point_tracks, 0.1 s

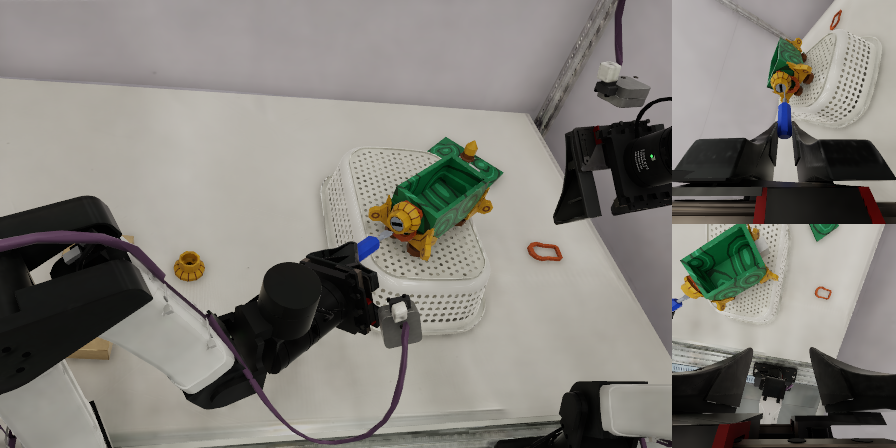R 318 -21 756, -34 14 93, 93 -12 36, 90. L 24 43 766, 65 -42 63, 16 89 43, 21. Camera 731, 19 -68 -71
0: (672.1, 189.1, 0.645)
1: (554.7, 212.4, 0.737)
2: (623.2, 203.0, 0.776)
10: (288.7, 305.8, 0.690)
11: (357.4, 271.5, 0.775)
12: (352.7, 243.8, 0.757)

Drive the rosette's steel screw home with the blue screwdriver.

0: (672.0, 189.2, 0.645)
1: (554.5, 212.5, 0.737)
2: (623.1, 203.2, 0.776)
10: (293.8, 299.4, 0.692)
11: (361.6, 258.4, 0.770)
12: (359.4, 244.8, 0.762)
